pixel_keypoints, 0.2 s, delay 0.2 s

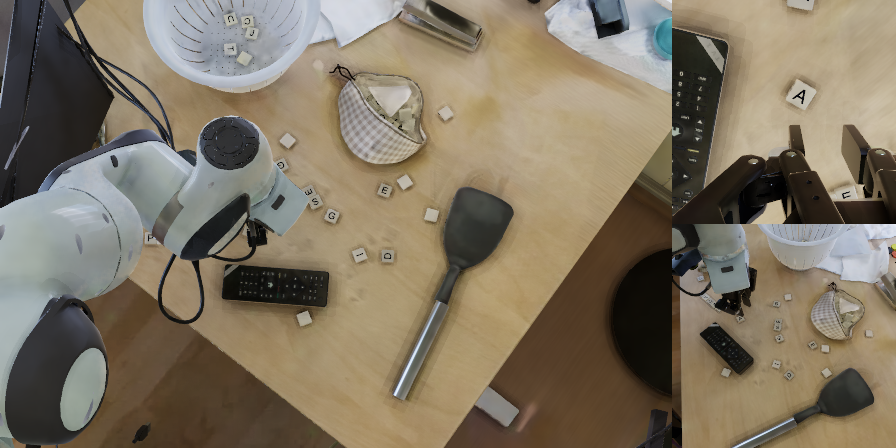R -121 -15 1410, 1 23 97, -17 -96 23, 31. Camera 1421, 0 -26 -97

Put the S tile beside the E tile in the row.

R490409526498470523483422523
